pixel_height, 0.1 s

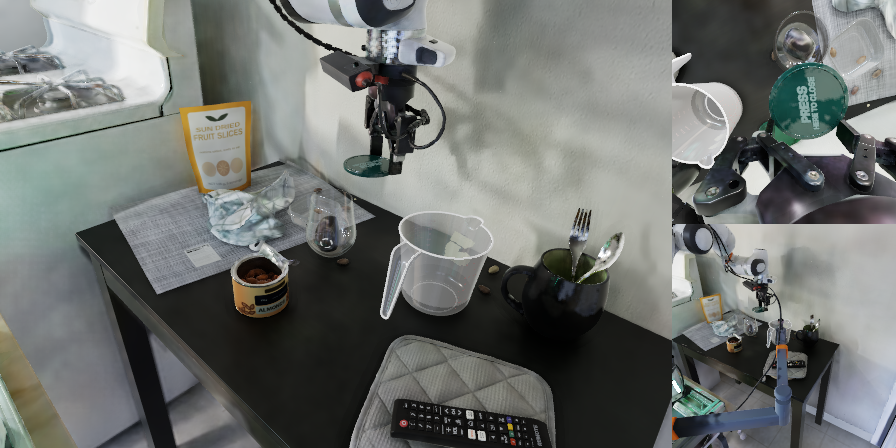R 93 315 720, 0 100 -3, -32 3 95, 78. Camera 474, 1 52 85, 100 -3 0

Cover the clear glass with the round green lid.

R383162160504500500486
